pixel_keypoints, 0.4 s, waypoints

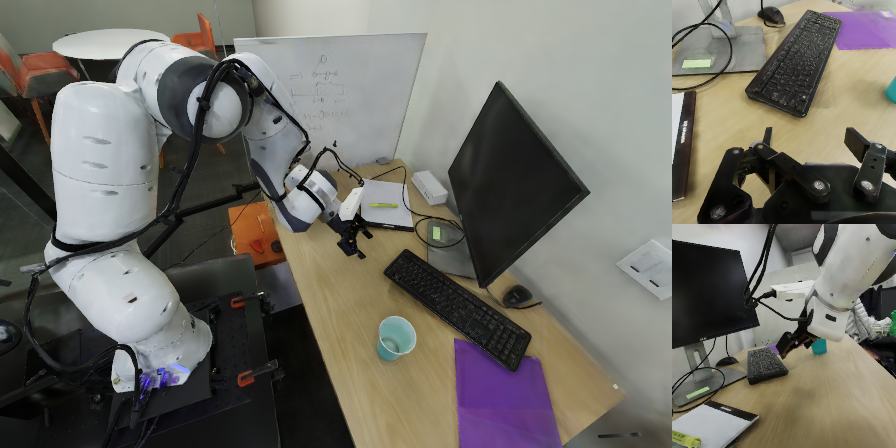R 105 78 888, 69 65 30, -34 67 -66, 88. Camera 800, 7 -67 -74

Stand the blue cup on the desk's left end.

R501554380540578351517623344
